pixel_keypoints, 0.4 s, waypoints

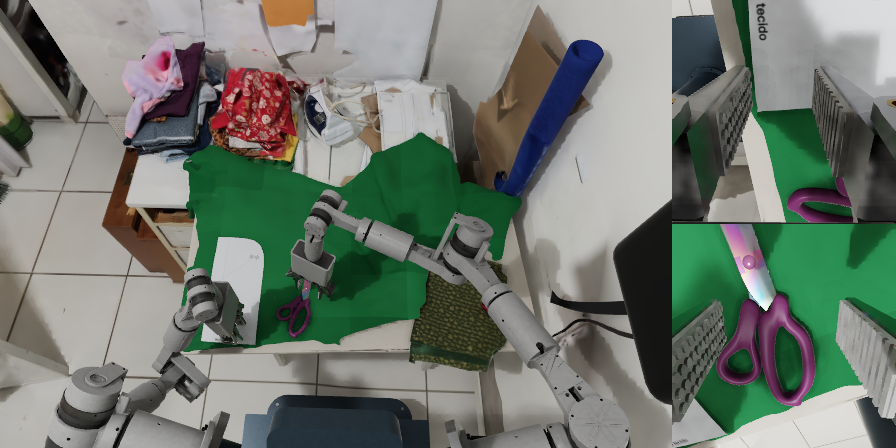R -67 170 1246, -8 51 86, 89 42 -17, 56. L -247 269 1214, 8 50 86, 9 -86 50, 31. Camera 1256, -1 -47 -88

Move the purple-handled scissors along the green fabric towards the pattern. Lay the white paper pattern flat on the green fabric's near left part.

R476567497461585498489606497 L391632498405640500402673497
